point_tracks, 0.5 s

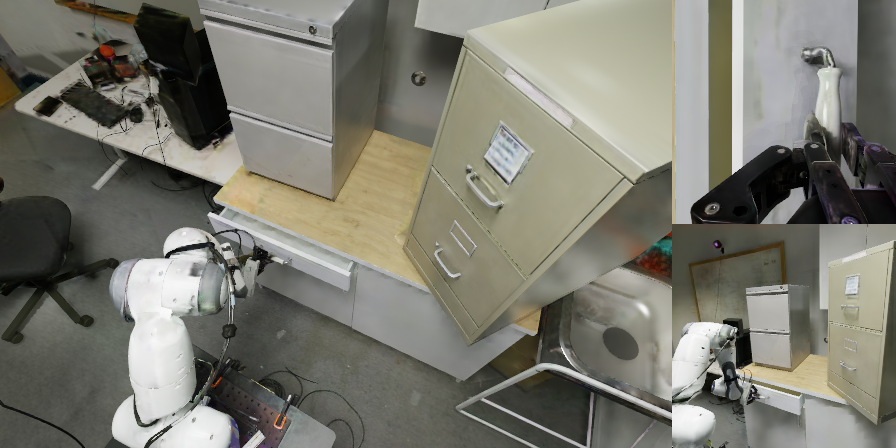R -241 128 1374, 61 -14 78, -26 89 37, 12. Camera 1117, 0 -57 -82
0: (246.7, 265.1, 1.281)
1: (273.1, 254.2, 1.368)
2: (271.4, 261.4, 1.380)

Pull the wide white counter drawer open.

0: (219.3, 299.8, 1.189)
1: (248.2, 291.7, 1.286)
2: (246.8, 296.7, 1.290)
